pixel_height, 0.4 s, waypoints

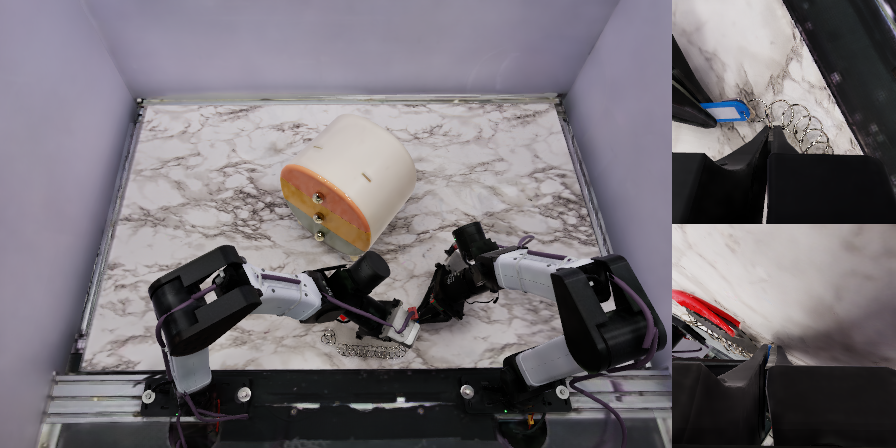R 167 952 320, -60 80 -2, 74 55 -39, 3. L 124 939 270, 77 56 -32, -44 10 -89, 3. Camera 965, 0 87 49, 100 0 0

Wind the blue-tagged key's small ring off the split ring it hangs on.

R417316015501500501497 L398339030499500499497
